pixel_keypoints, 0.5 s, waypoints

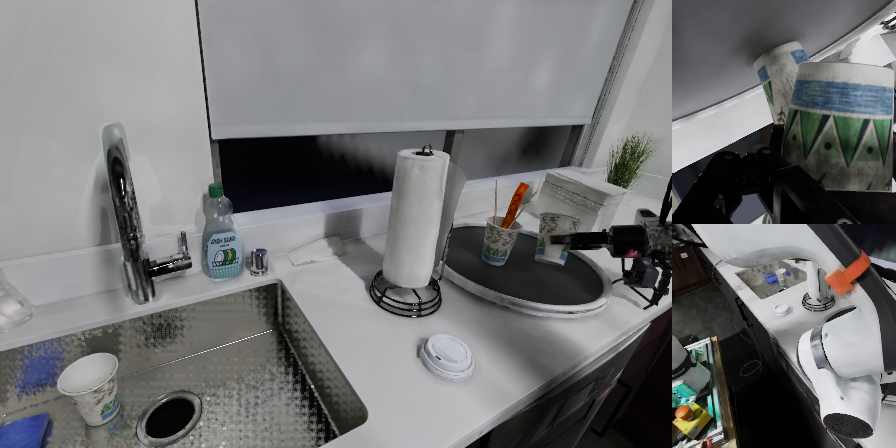R 527 43 795, -87 3 49, -49 -16 -86, 72. Camera 461, 5 -91 -42

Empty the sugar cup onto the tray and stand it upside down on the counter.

R777526500713554465713497538
